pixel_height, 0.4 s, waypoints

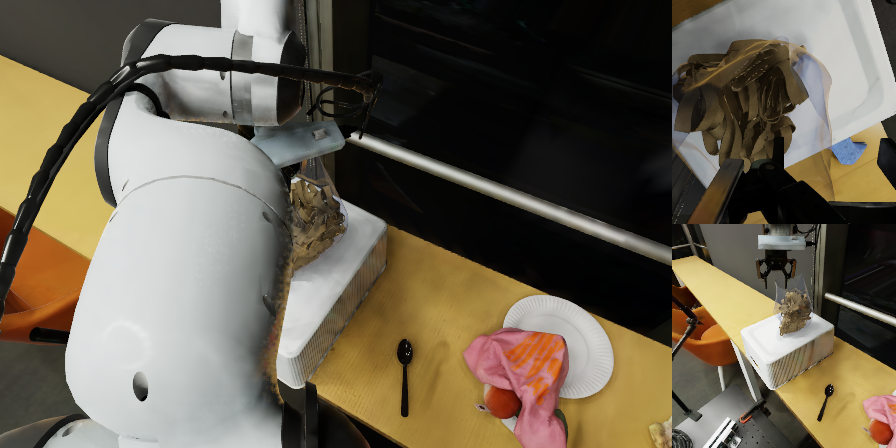R -122 560 462, -10 99 -9, -85 -13 -51, 71. Camera 918, -1 81 58, 100 1 0

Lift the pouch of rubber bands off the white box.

R265205331503501501499
